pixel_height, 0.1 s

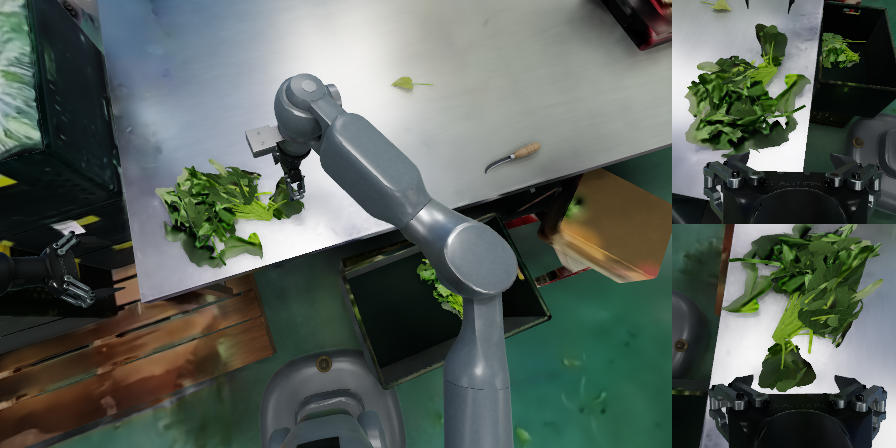R -111 747 321, -24 97 -2, -38 -7 92, 101. L -426 677 107, 45 86 21, 45 -1 -90, 100. Camera 899, 2 96 28, 100 -2 0

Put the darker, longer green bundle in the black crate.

R279183135499505497501 L102277219501496496501
